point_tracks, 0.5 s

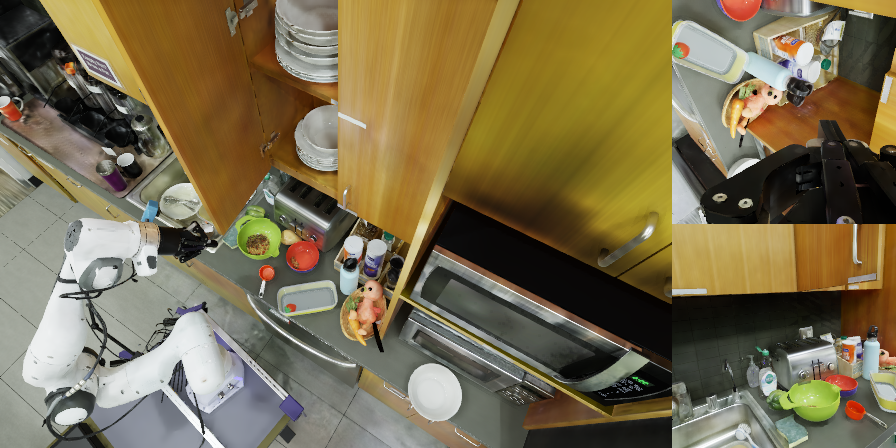R -344 55 1095, 65 9 76, 49 -81 -32, 1. Camera 1566, 0 -50 -87
0: (171.7, 241.3, 1.005)
1: (211.6, 246.7, 1.099)
2: (214.5, 240.8, 1.092)

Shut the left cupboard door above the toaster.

0: (142.2, 185.5, 1.021)
1: (185.8, 195.4, 1.109)
2: (188.3, 189.6, 1.101)
